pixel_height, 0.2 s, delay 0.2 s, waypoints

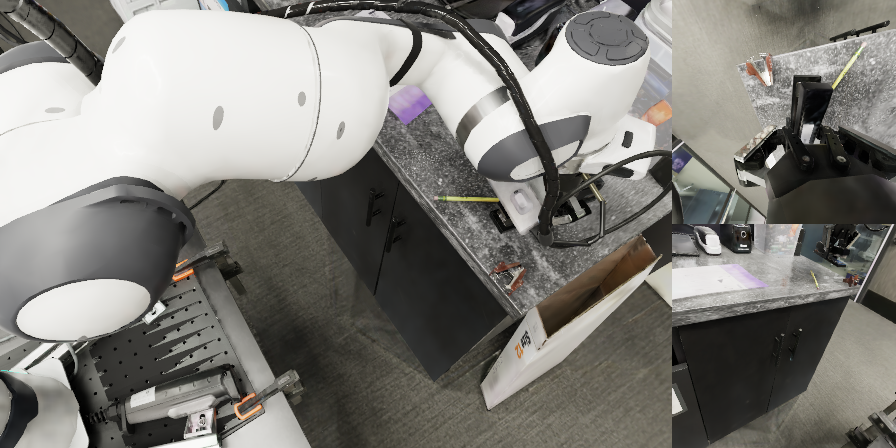R 312 628 353, 22 97 6, -36 3 93, 37. Camera 706, 0 89 45, 100 0 0

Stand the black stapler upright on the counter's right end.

R542223031502500503463
